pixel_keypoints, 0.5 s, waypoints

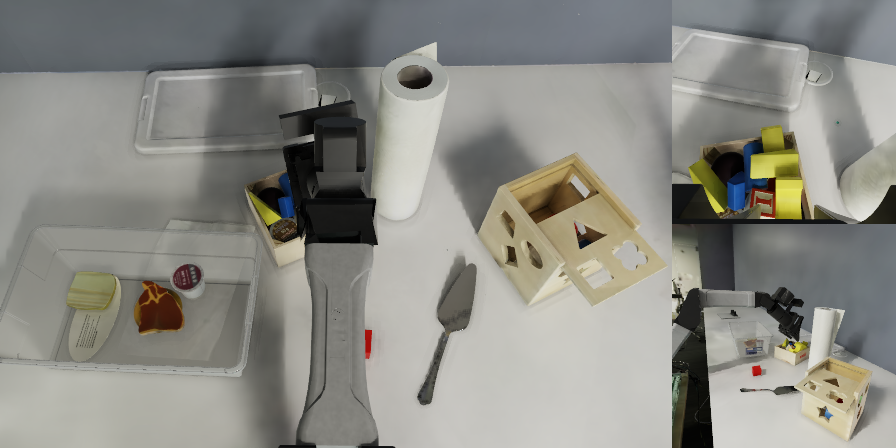R -17 -47 791, -17 -37 92, 97 -23 9, 46. Camera 780, -1 -51 -86

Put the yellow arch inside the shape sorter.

R502484555466452547509437548
